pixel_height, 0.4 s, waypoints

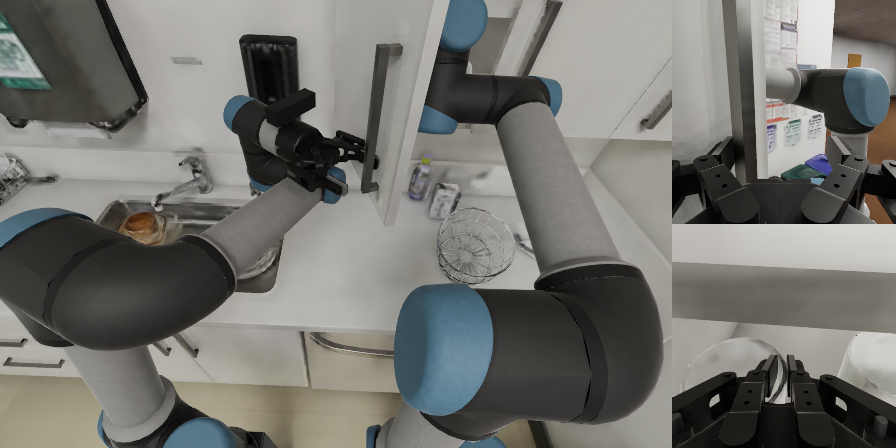R 165 254 764, -5 44 90, 100 0 6, 11. L 45 313 390, 78 1 -63, -63 0 -78, 79. Camera 897, 2 74 67, 100 -3 0

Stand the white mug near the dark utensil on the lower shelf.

R403053636501500500520 L359175584500500500499
